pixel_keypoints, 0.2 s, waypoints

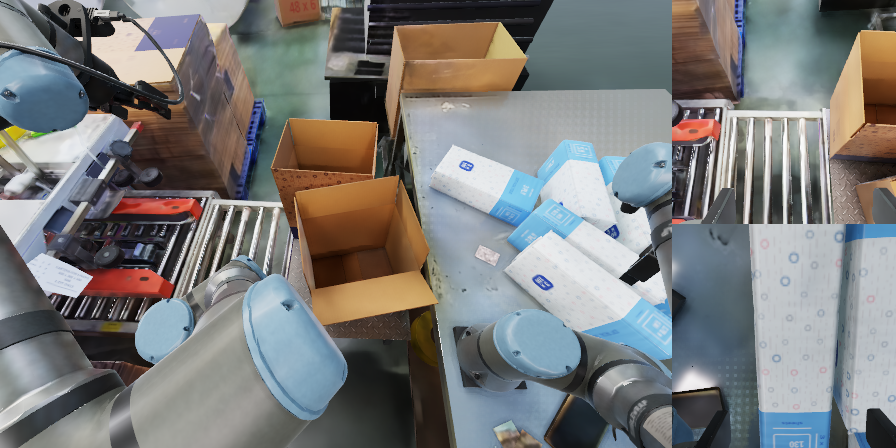R 596 88 550, 14 64 75, 81 -51 28, 87. L -383 -222 567, 5 4 100, 100 2 -5, 87. Camera 1102, -4 -54 -84

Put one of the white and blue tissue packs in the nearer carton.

R823530583768601572794559568
